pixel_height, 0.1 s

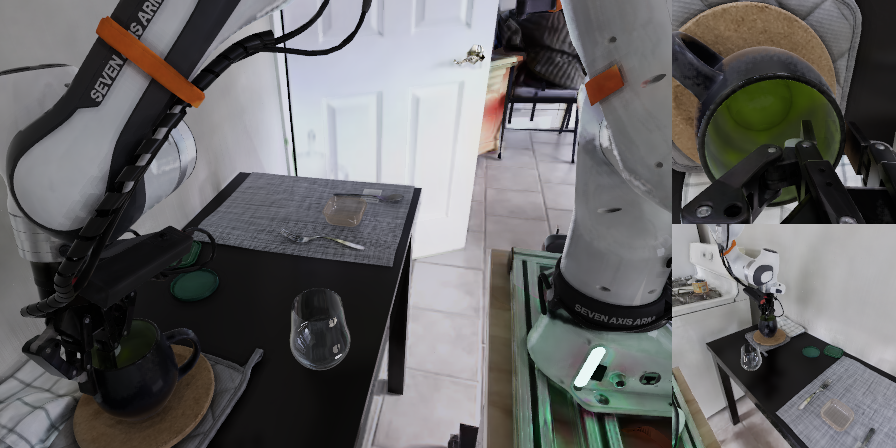R -304 427 352, -6 98 -20, -30 -21 -93, 28. Camera 542, -3 54 84, 100 5 0

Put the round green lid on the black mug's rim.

R099372120500500500501
